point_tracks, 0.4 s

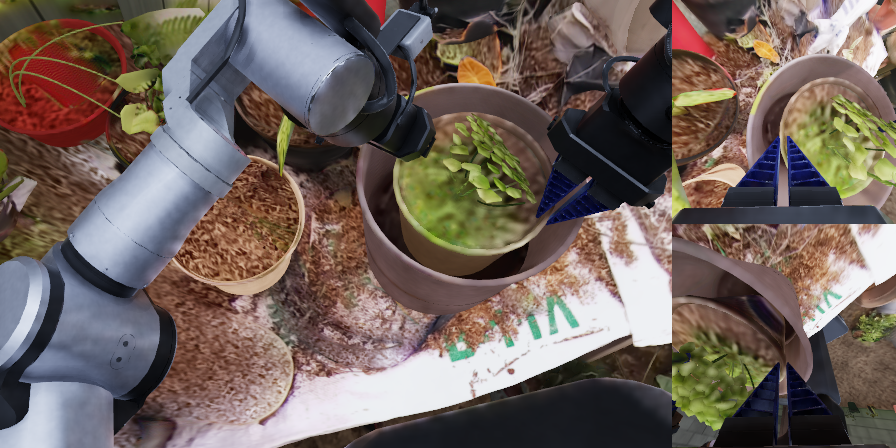R 238 -12 618, -30 50 81, 79 61 -8, 12. L 86 -98 662, 46 6 88, 78 44 -44, 12. Camera 807, 0 -41 -91
0: (626.4, 147.9, 0.521)
1: (536.7, 204.8, 0.619)
2: (559.7, 221.9, 0.617)
10: (366.2, 119.3, 0.556)
11: (418.9, 147.6, 0.655)
12: (396.6, 137.6, 0.669)

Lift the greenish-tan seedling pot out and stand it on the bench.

0: (635.6, 135.9, 0.504)
1: (545.0, 198.1, 0.602)
2: (559.8, 209.4, 0.601)
10: (368.2, 106.8, 0.539)
11: (419.0, 133.7, 0.640)
12: (404.7, 127.4, 0.649)
